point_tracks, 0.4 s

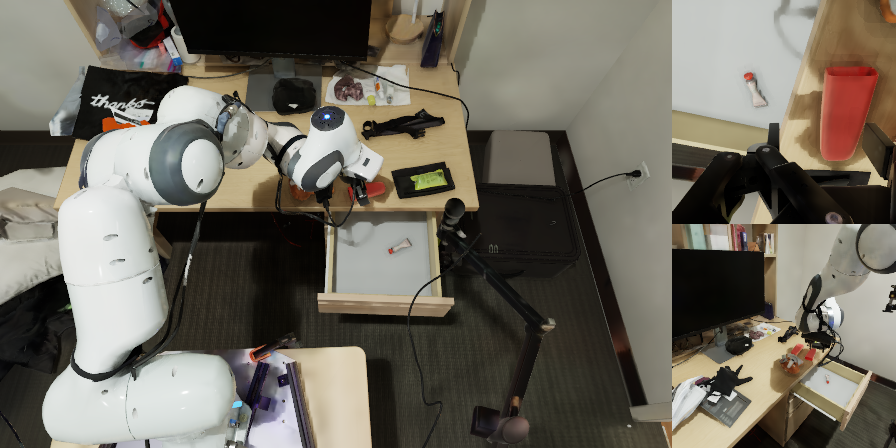R 72 -89 1181, 26 37 89, -24 -87 43, 63. Camera 1080, 0 -45 -89
0: (352.6, 170.3, 1.073)
1: (366.4, 204.3, 1.163)
2: (358.2, 178.9, 1.199)

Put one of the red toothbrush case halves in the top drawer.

0: (352.0, 161.1, 1.091)
1: (366.9, 195.3, 1.179)
2: (358.7, 170.6, 1.215)
